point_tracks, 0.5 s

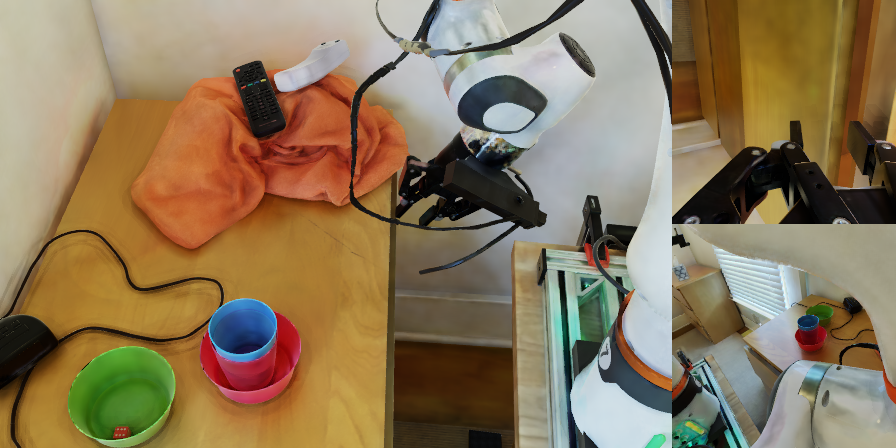R 117 -14 1096, -50 56 66, -86 -39 -33, 40. Camera 774, 0 -68 -74
0: (462.0, 166.7, 1.016)
1: (429.5, 222.6, 1.105)
2: (396.9, 207.3, 1.086)

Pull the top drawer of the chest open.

0: (455.0, 173.7, 1.036)
1: (422.9, 228.1, 1.125)
2: (391.0, 213.0, 1.105)
